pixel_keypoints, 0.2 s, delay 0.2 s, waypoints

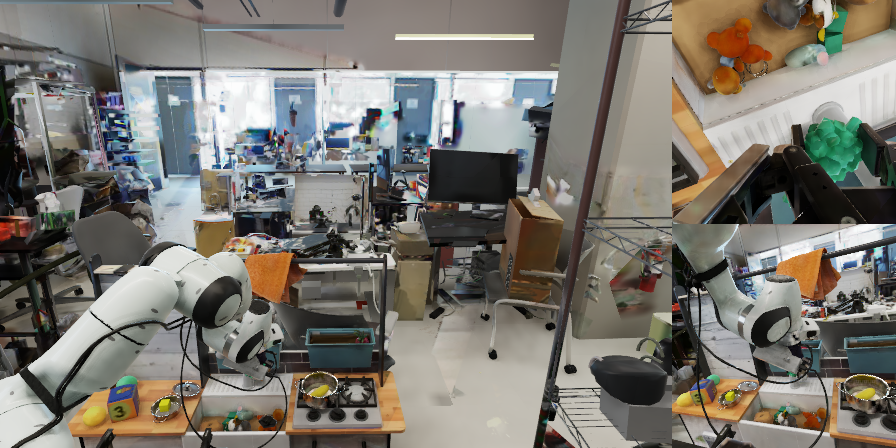R -288 514 1279, -18 80 58, -94 -30 13, 45. Camera 1099, 0 -96 -28

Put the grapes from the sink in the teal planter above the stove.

R428683472434712484427709480
